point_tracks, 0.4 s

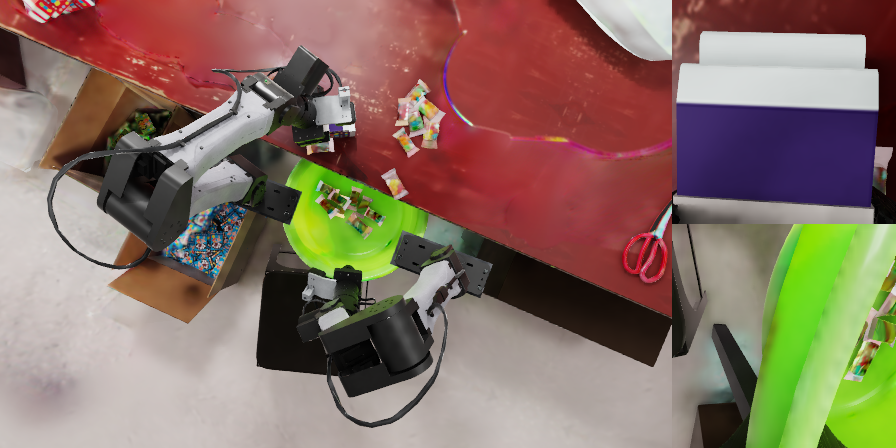R 31 118 964, 8 -41 91, 8 -91 -42, 15. L -29 -223 833, 36 -8 93, 12 99 3, 64. Camera 865, -2 -3 -100
0: (345.8, 298.7, 0.855)
1: (347.7, 276.5, 0.971)
2: (349.0, 264.8, 0.957)
10: (297.5, 111.1, 0.721)
11: (324.9, 141.3, 0.834)
12: (320.2, 102.9, 0.831)

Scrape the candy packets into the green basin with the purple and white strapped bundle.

0: (345.8, 298.7, 0.855)
1: (348.0, 274.1, 0.968)
2: (348.7, 267.3, 0.960)
10: (301.5, 146.8, 0.723)
11: (328.5, 175.0, 0.833)
12: (323.4, 137.7, 0.836)
